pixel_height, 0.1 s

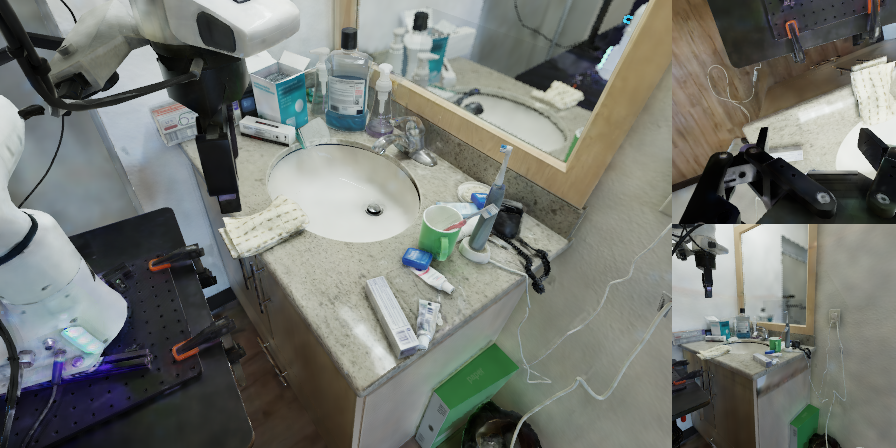R -119 276 346, -2 100 3, -22 -3 98, 89. Camera 590, 0 70 71, 100 -1 0

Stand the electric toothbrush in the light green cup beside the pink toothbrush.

R241184312501498499500
